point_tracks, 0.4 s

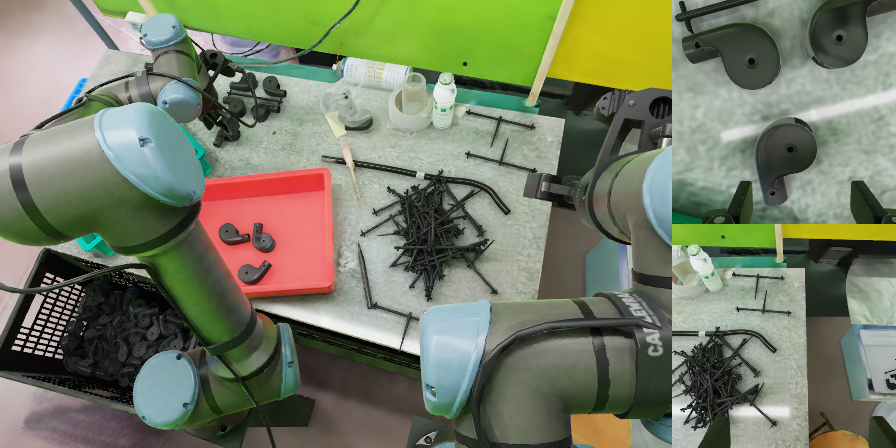R 299 -32 564, 26 -7 96, 95 21 -24, 88. L -272 -222 1128, 15 39 91, 85 42 -32, 67. Camera 957, -15 -39 -91
0: (618.3, 199.3, 0.449)
1: (538.9, 188.6, 0.577)
2: (635.8, 205.9, 0.552)
10: (201.6, 99.2, 1.019)
11: (236.1, 137.6, 1.114)
12: (208.1, 124.6, 1.142)

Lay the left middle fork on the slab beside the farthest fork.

10: (190.4, 126.3, 0.927)
11: (224.5, 170.0, 1.019)
12: (203.3, 145.7, 1.052)
